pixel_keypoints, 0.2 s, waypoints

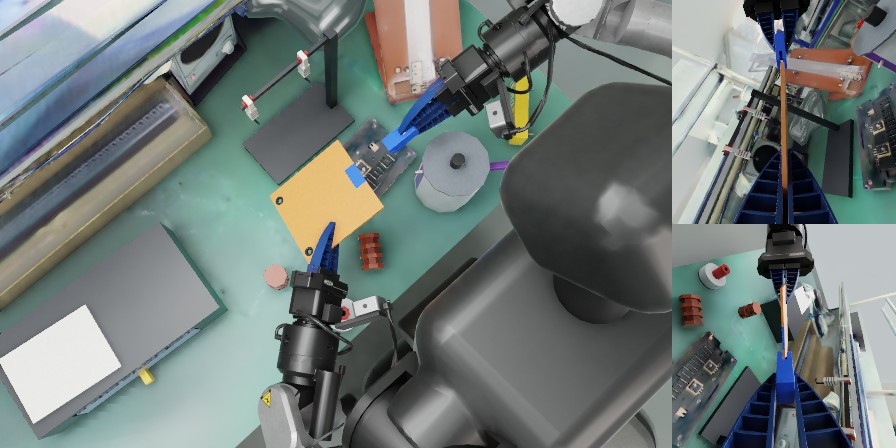R 111 -148 976, -76 59 28, -50 -24 -84, 16. L -9 11 997, 18 -96 20, 44 26 86, 4. Camera 1202, 0 -19 -98

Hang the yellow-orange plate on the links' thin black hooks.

R633282499573361493567355506 L497600499515490492509485497
